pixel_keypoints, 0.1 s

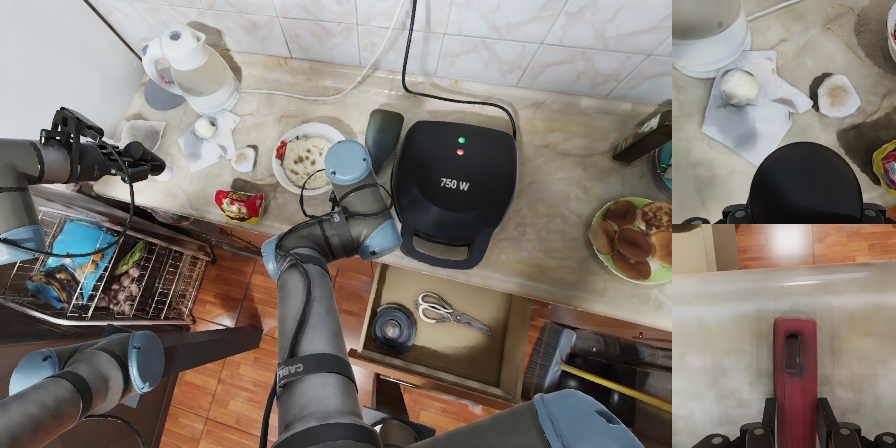R 60 -27 818, 12 25 96, -94 -27 19, 29. L -428 -141 734, 39 -19 90, 82 52 -25, 48. Camera 814, -13 -25 -96

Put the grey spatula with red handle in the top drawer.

R520458479527484485518481479 L256408500317412507309403493
